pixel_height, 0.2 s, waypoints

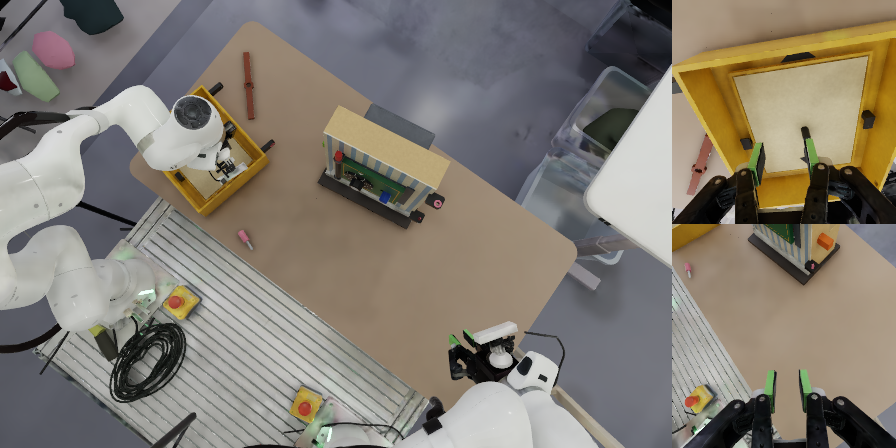R 259 960 -112, -27 86 44, 94 14 31, 23. L -330 1165 369, -14 98 11, -77 -4 -64, 42. Camera 1267, 0 99 14, 100 0 0

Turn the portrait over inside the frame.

R461339307500500500499 L210147089496499494499
